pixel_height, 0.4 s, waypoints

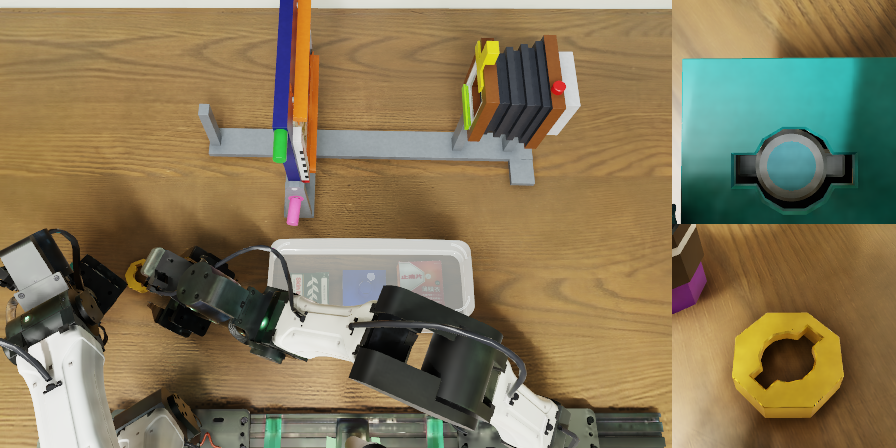R -249 837 194, -77 53 34, 40 -1 92, 73. L -364 802 160, -37 89 27, 59 -1 81, 69. Camera 890, 1 94 33, 100 -1 0

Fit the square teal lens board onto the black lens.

R169284052500500500501 L080302081500500500489
